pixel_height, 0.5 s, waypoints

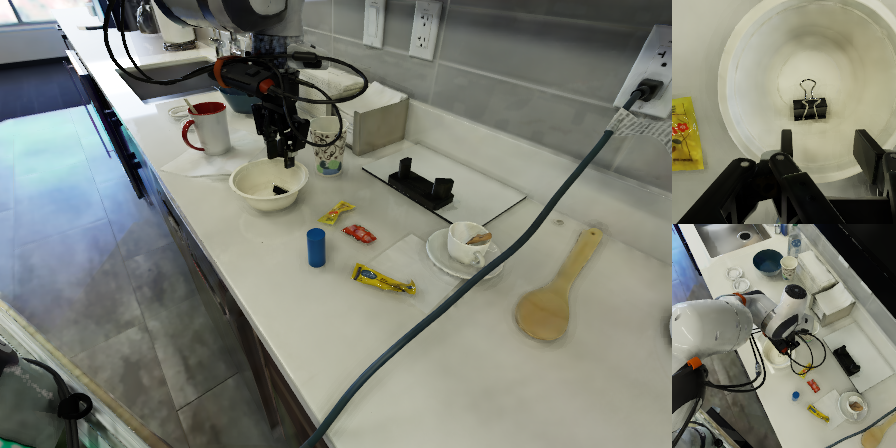R -109 313 583, -7 99 -8, -73 0 68, 45. Camera 393, 0 64 77, 100 0 0

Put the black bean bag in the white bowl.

R281122104507534490499
